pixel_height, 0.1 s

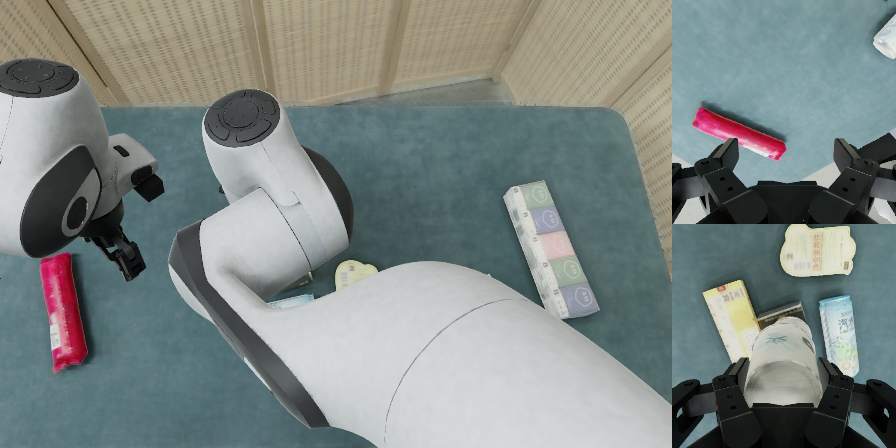R -80 671 237, -1 100 2, 1 2 -100, 60. L -322 648 194, -18 96 -22, 76 0 -65, 85. Camera 870, 2 93 35, 100 -2 0

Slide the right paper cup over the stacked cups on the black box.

R273236200498500499501 L109254224500499500501
